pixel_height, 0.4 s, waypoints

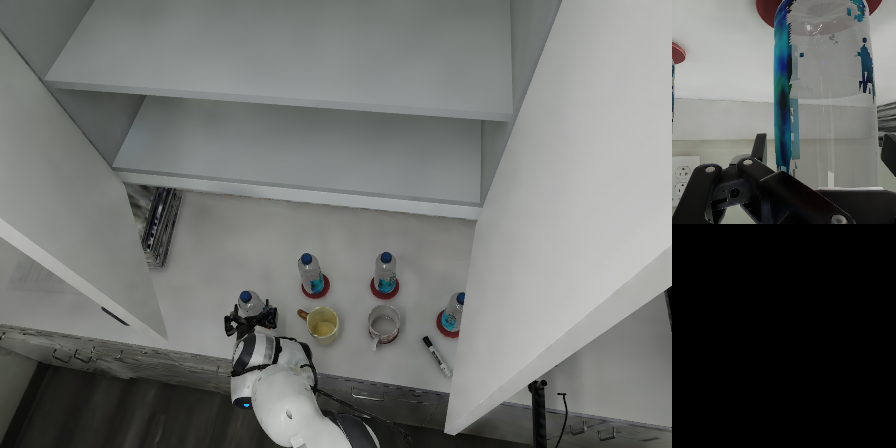R -338 1301 483, -14 44 89, -99 -1 -15, 88. Camera 1408, -6 87 50, 100 7 0

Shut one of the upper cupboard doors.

R253321139499493499499
